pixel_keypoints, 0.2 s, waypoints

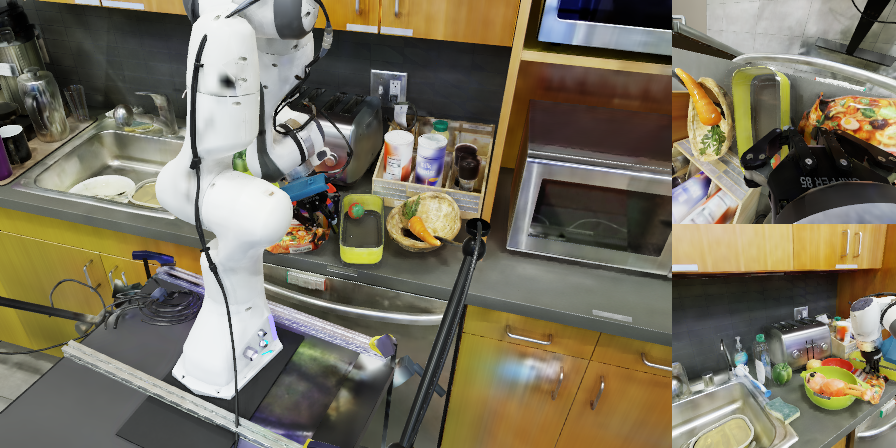R -20 16 1415, 40 81 43, -91 30 29, 25. Camera 897, 0 -80 -60

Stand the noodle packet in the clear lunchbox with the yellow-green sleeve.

R472450501496508503489512498
